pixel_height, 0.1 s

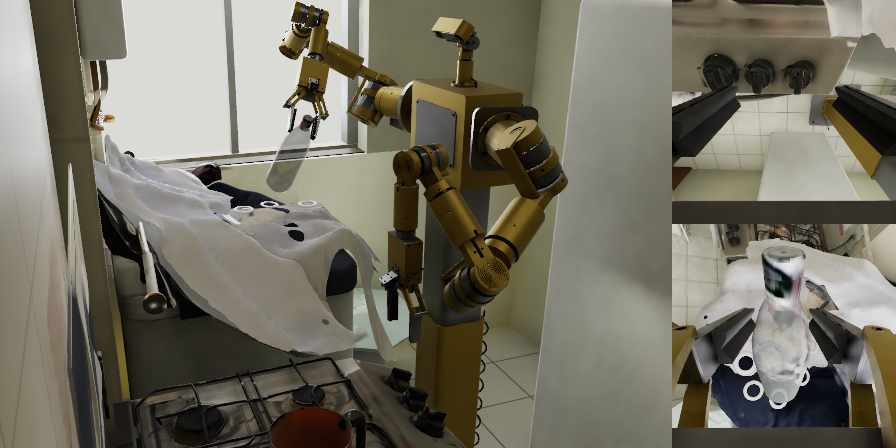R -96 417 1890, -15 77 -62, -92 -34 -20, 57. L 146 732 1318, 1 100 -1, -36 1 93, 91. Camera 854, 0 34 94, 100 0 0

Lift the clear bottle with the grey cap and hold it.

R303133435502500501453 L403333122500500500500
